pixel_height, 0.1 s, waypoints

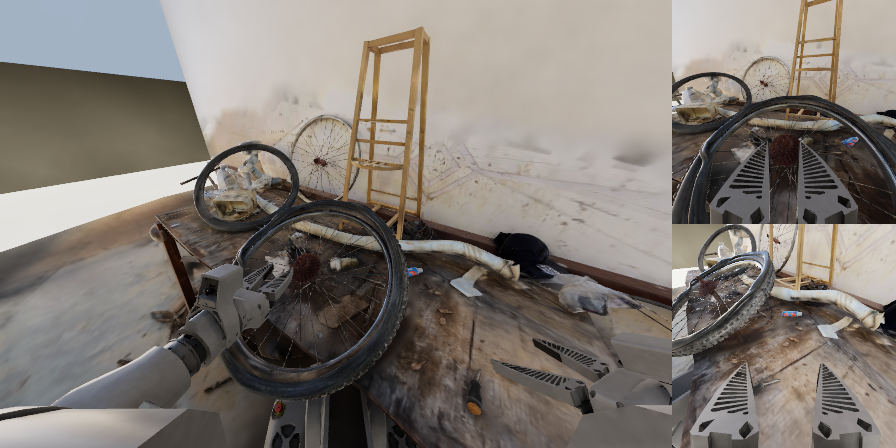R 388 439 206, -24 64 72, 95 0 32, 119. L -149 356 368, 26 26 93, 96 -1 -27, 50. Base. Camera 578, 0 50 87, 100 0 0

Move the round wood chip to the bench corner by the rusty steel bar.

R519355139501500500499 L280271221500500500500 B513499509
